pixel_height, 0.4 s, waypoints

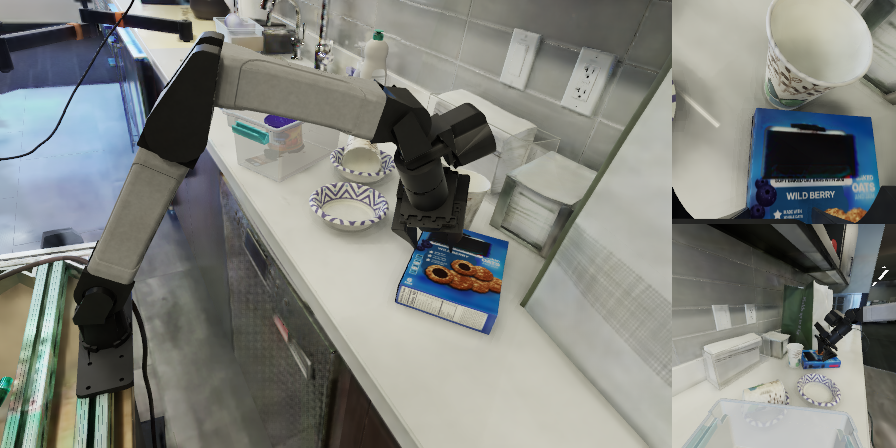R 190 405 554, 40 79 46, 90 -24 -36, 54. Camera 463, 5 56 83, 100 -9 0

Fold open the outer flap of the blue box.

R423240064504499521499
